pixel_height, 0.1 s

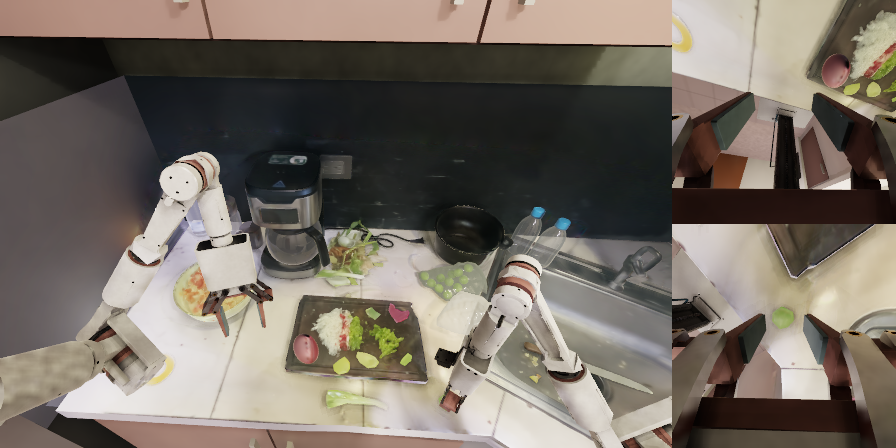R 238 646 236, 0 100 0, 58 0 81, 44. L -177 517 310, 7 97 -25, 96 0 27, 63. Base. Camera 843, 0 64 77, 100 0 0

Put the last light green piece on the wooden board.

R450395195500501500501 L245326326500500500501 B500500500
